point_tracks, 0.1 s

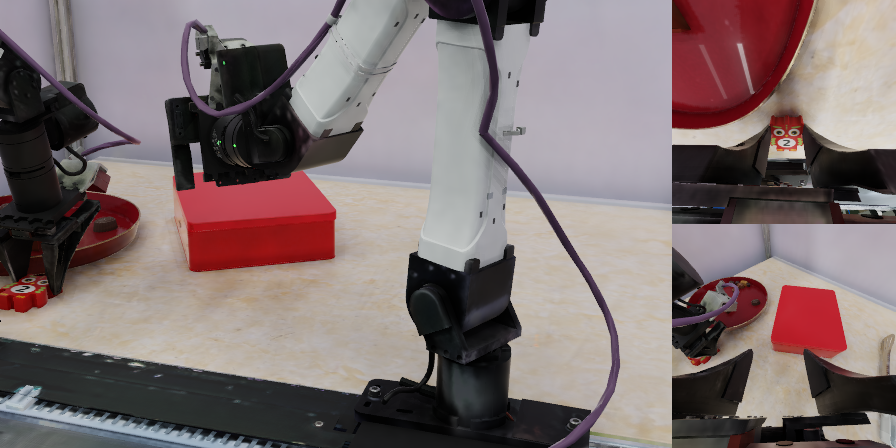R -143 -67 1058, -38 -10 92, 92 -13 37, 80. L -366 67 1091, 7 85 52, 94 11 -31, 48. Camera 435, 0 -95 -32
0: (245.8, 173.1, 0.948)
1: (175.8, 172.7, 1.040)
2: (256.9, 163.5, 1.077)
10: (15.0, 194.2, 1.029)
11: (63.5, 281.9, 1.080)
12: (17.6, 275.1, 1.101)

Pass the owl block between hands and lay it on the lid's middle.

0: (245.8, 173.1, 0.948)
1: (176.0, 172.4, 1.040)
2: (256.6, 163.3, 1.077)
10: (12.8, 170.7, 1.020)
11: (55.2, 259.8, 1.074)
12: (21.2, 254.9, 1.089)
